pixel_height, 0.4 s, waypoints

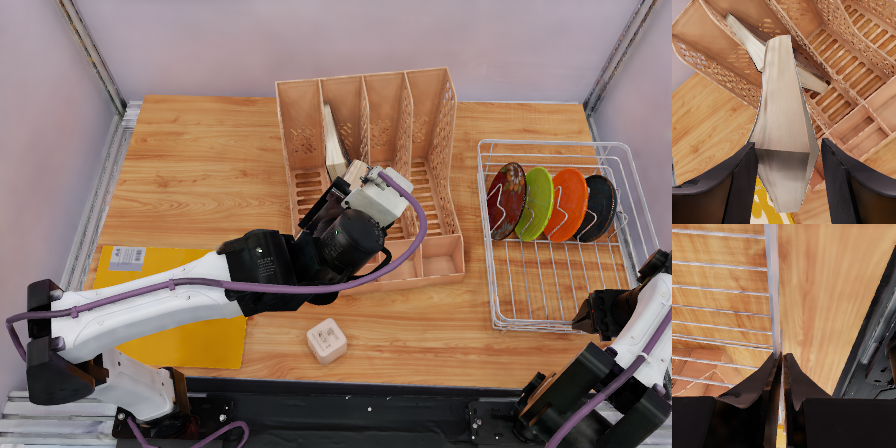R 405 843 309, 2 99 16, -5 16 -99, 3. L 0 642 408, 27 37 89, 79 44 -42, 41. Camera 961, -1 86 52, 100 1 0

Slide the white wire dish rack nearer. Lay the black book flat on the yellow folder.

R577325117500500502534 L262255228489507574459
